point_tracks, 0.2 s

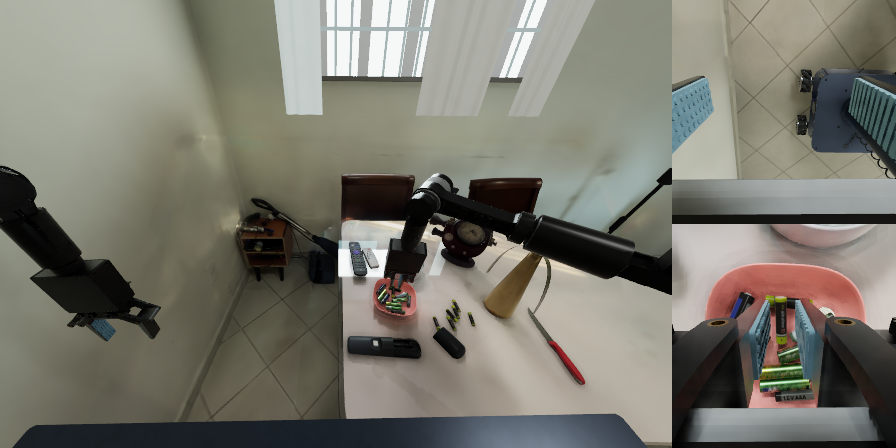R 197 194 719, 4 67 74, 98 13 -17, 18. L -445 245 481, 1 83 55, 100 -3 3, 84. Base. Camera 623, 1 -83 -57
0: (402.3, 263.6, 0.630)
1: (389.9, 281.9, 0.723)
2: (401.6, 283.9, 0.716)
10: (101.1, 300.5, 0.415)
11: (158.1, 334.3, 0.482)
12: (109.4, 336.5, 0.479)
base: (0.000, 0.000, 0.000)

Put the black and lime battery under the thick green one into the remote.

0: (402.3, 264.5, 0.631)
1: (389.5, 282.4, 0.724)
2: (401.6, 284.5, 0.717)
10: (100.9, 300.5, 0.414)
11: (158.0, 334.4, 0.482)
12: (109.2, 336.6, 0.479)
